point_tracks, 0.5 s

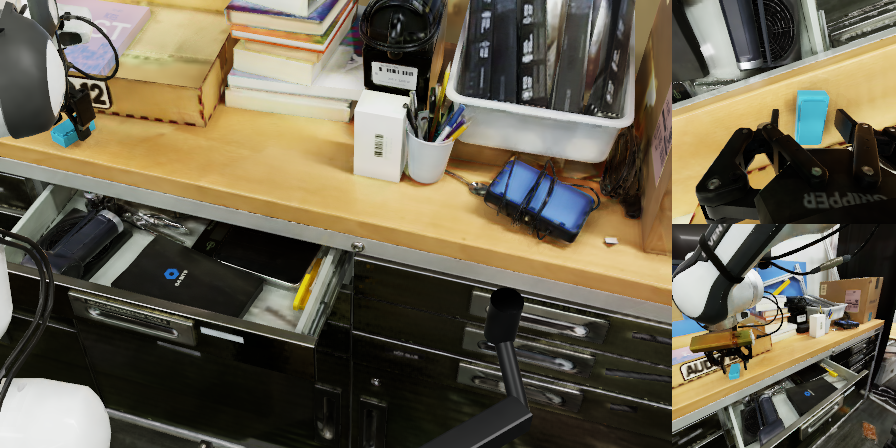R -429 -156 1348, 7 66 75, -81 -41 43, 63. Camera 1204, 0 -71 -70
0: (45.3, 67.6, 1.258)
1: (87.2, 136.3, 1.330)
2: (52.7, 118.0, 1.366)

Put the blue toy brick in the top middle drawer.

0: (48.8, 68.2, 1.270)
1: (78.5, 129.9, 1.355)
2: (66.7, 123.6, 1.367)
